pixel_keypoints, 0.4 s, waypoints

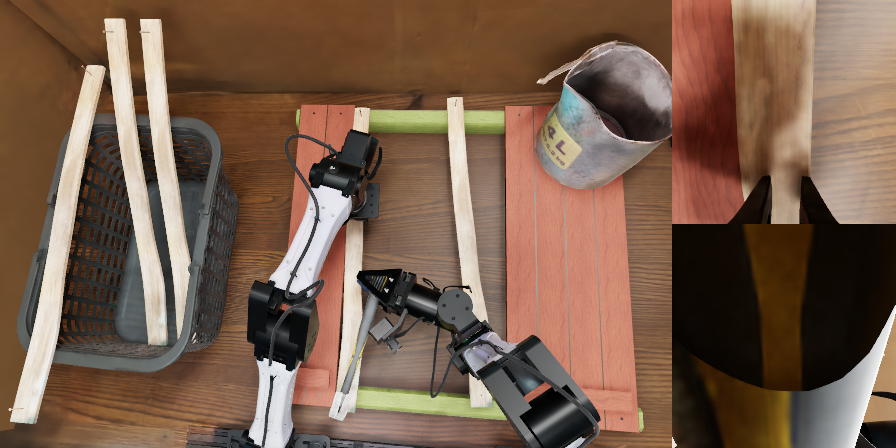R 51 100 1002, -90 -36 26, -13 -36 -92, 36. L 41 -31 1113, 14 15 98, 99 4 -14, 13. Camera 1128, -13 -26 -96

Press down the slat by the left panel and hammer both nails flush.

R590620502529584485528580519 L513464511525483510512482509
